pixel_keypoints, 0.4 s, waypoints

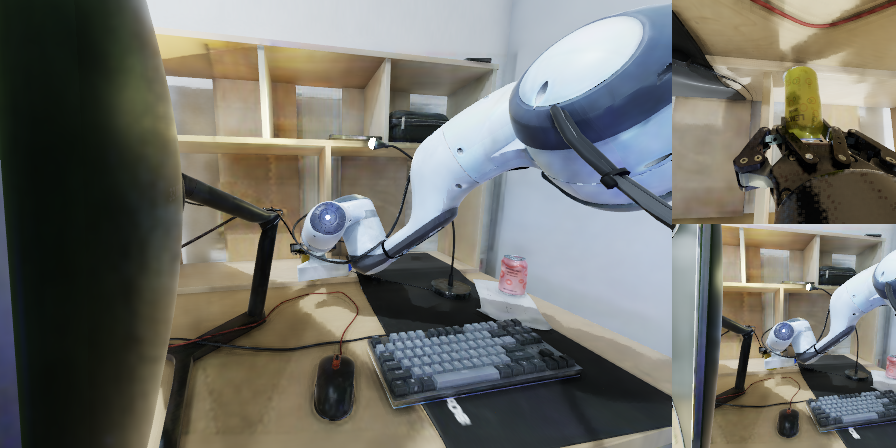R -86 95 769, -20 31 93, -97 5 -23, 61. Camera 338, 0 -99 -16

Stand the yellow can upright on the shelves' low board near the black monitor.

R478529539485538536460541530
